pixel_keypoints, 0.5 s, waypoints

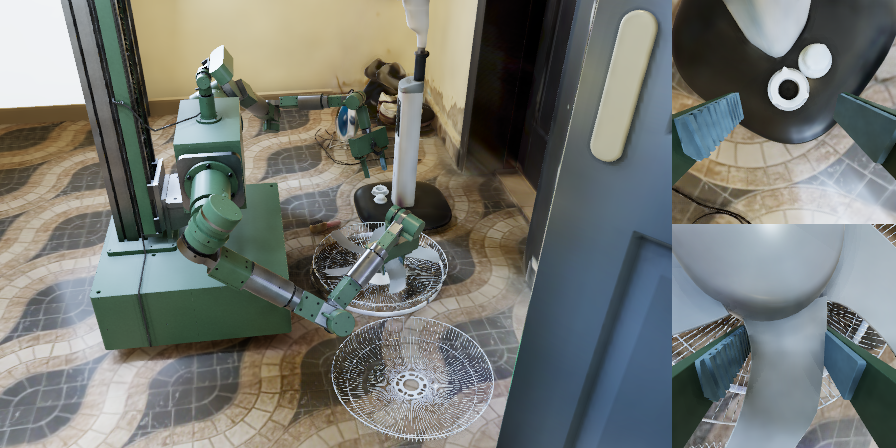R 171 130 1942, 6 55 83, 91 -38 19, 59. L 150 -202 2398, 24 92 32, -75 39 -53, 83. Camera 1311, 0 -83 -56

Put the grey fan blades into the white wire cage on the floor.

R572582407565616414576609410 L532375500529429499550413501
